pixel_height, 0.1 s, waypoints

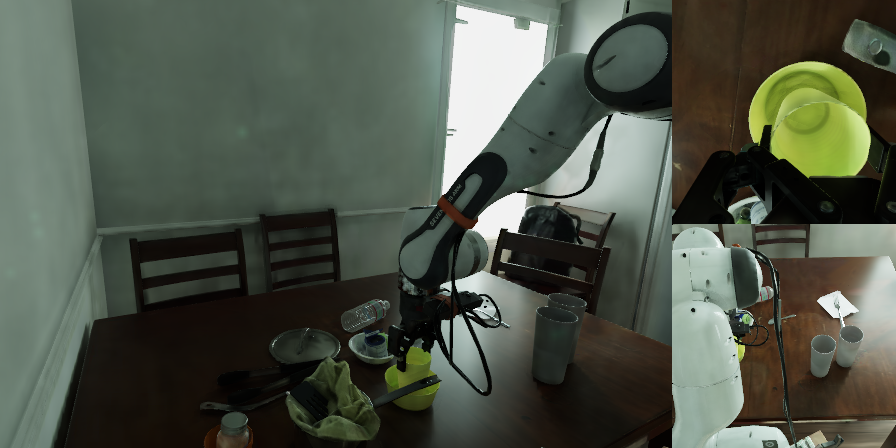R 183 476 777, 1 100 -3, -80 -2 -60, 76. Camera 563, 1 21 98, 100 -3 0

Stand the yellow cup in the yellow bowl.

R410369068504499502460
